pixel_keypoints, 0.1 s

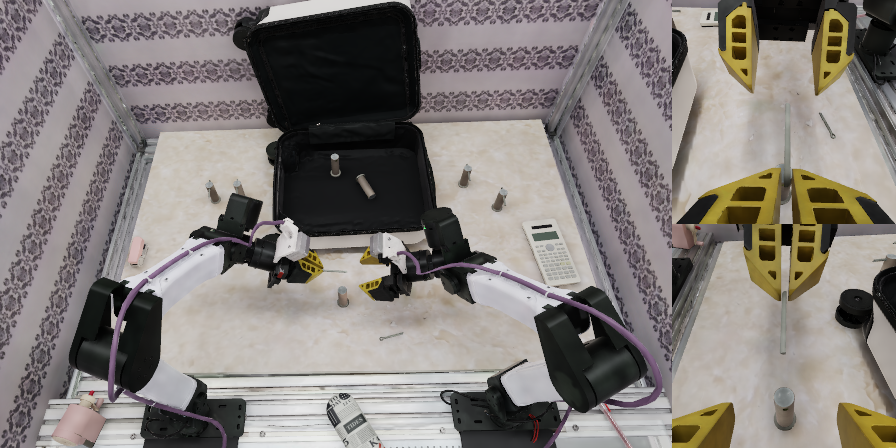R 58 99 924, -90 18 40, 7 -84 54, 50. L -37 90 919, 92 28 26, -8 81 -58, 3. Camera 977, -4 -54 -84

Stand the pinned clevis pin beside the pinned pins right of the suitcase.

R585567520529610517528560520 L413564514473580516472568511
